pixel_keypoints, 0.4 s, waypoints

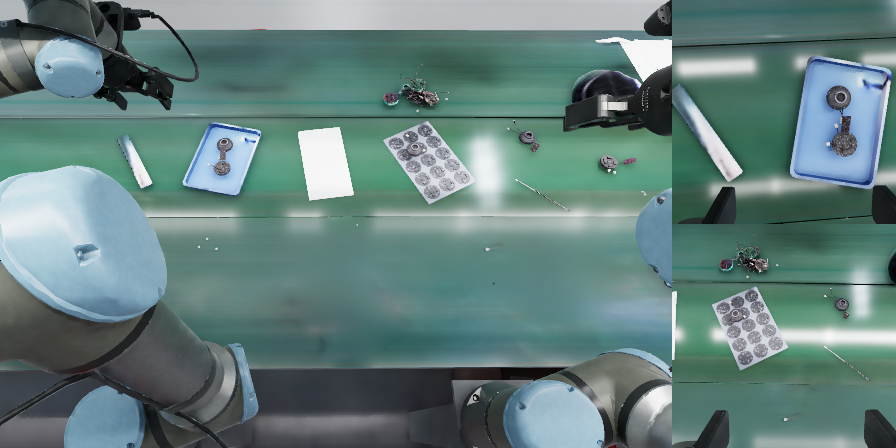R 366 -140 567, -3 -4 100, 100 -2 3, 88. L -383 -239 825, 5 29 96, 100 1 -6, 88. Camera 872, 1 -45 -89

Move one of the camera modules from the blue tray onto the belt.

L356311723394364691351360687
